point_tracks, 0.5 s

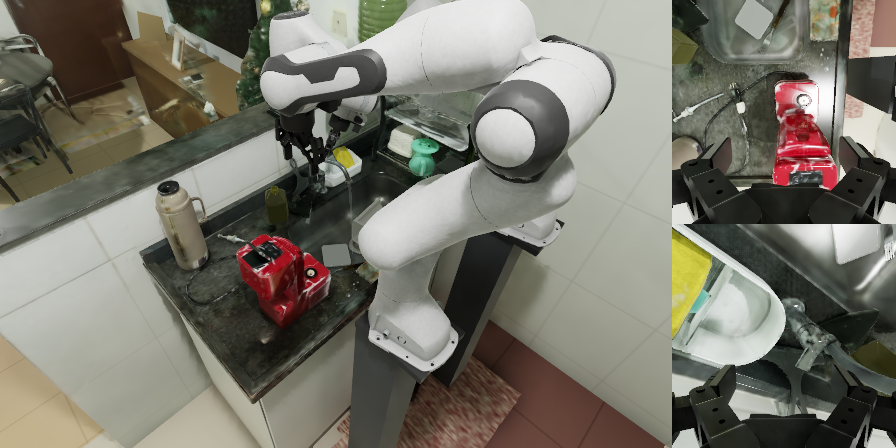R -35 -264 1505, -37 80 48, -15 45 -88, 76. L -84 -141 953, -1 72 69, 69 50 -52, 85. Camera 1007, 0 -71 -70
0: (338.7, 124.3, 1.448)
1: (328.8, 149.8, 1.547)
2: (324.4, 157.6, 1.463)
10: (297.6, 118.9, 0.870)
11: (315.4, 174.3, 0.926)
12: (286.7, 155.5, 0.980)

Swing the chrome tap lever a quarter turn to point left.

0: (338.5, 124.3, 1.448)
1: (327.5, 151.6, 1.528)
2: (325.3, 155.8, 1.482)
10: (297.6, 119.0, 0.870)
11: (315.4, 174.3, 0.926)
12: (286.7, 155.6, 0.980)
